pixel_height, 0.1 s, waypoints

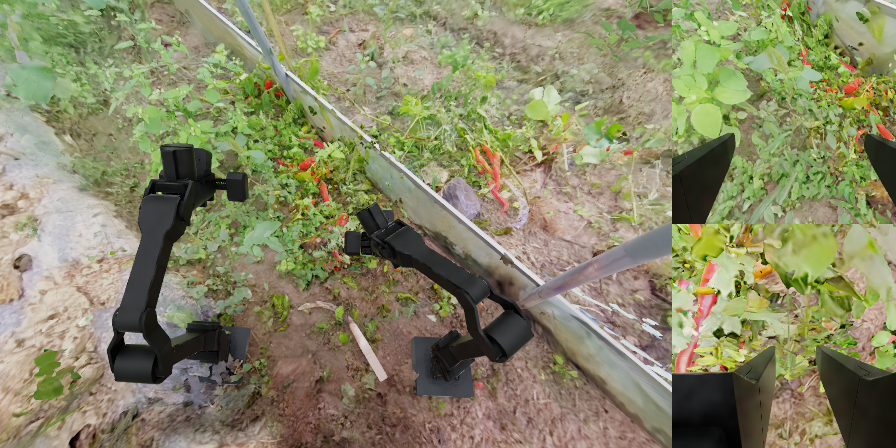R 114 886 419, -4 88 48, 100 5 0, 26. L -279 696 498, 6 64 76, 100 -1 -7, 86. Camera 996, 0 88 47, 100 0 0

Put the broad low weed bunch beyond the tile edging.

R376243105500500500499 L217178301500500500500
